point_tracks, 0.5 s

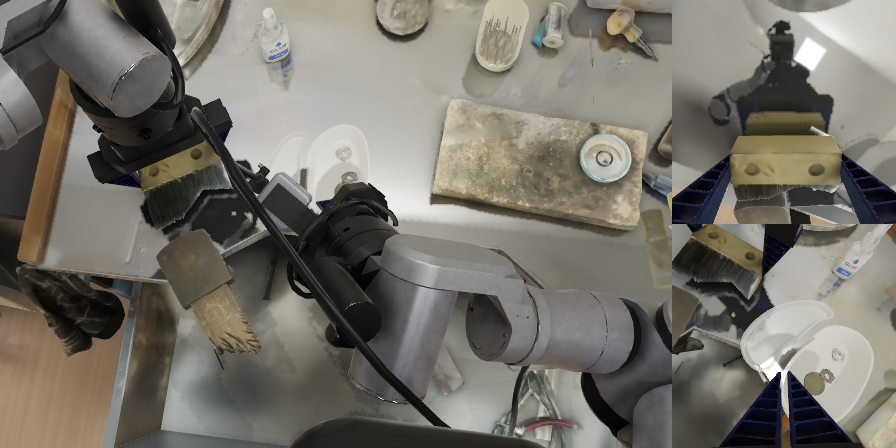R -21 -17 826, -33 -33 88, 62 -78 -6, 8. L -194 -72 887, 3 25 97, 91 -41 8, 96. Camera 861, -3 -25 -97
0: (354.9, 247.6, 0.720)
1: (310.1, 219.0, 0.827)
2: (325.4, 199.7, 0.825)
10: (150.5, 127.8, 0.771)
11: (221.5, 145.8, 0.892)
12: (133.7, 184.4, 0.882)

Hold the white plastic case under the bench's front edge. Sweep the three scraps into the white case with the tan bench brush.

0: (350.3, 228.6, 0.748)
1: (315.4, 196.1, 0.855)
2: (326.6, 183.5, 0.853)
10: (152.2, 129.5, 0.782)
11: (207.5, 153.6, 0.901)
12: (151.2, 178.9, 0.895)
